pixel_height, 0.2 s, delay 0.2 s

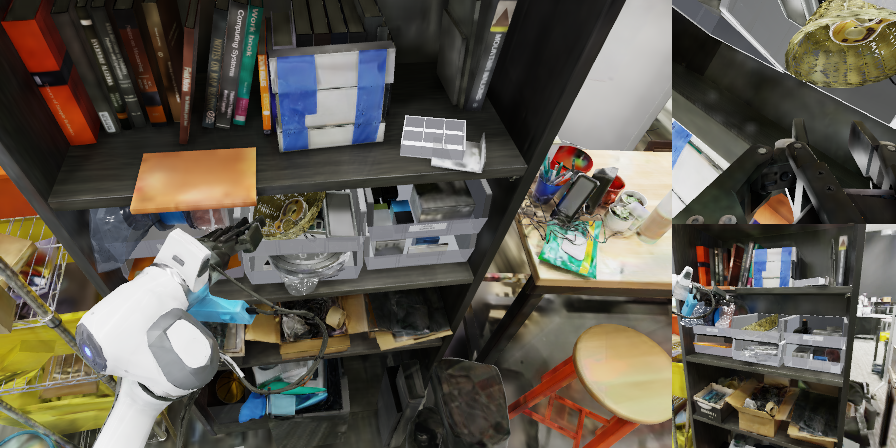R -150 620 506, 46 30 84, -84 47 29, 37. Camera 1053, 1 77 63, 100 -1 0

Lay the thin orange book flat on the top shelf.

R230231454492490456499
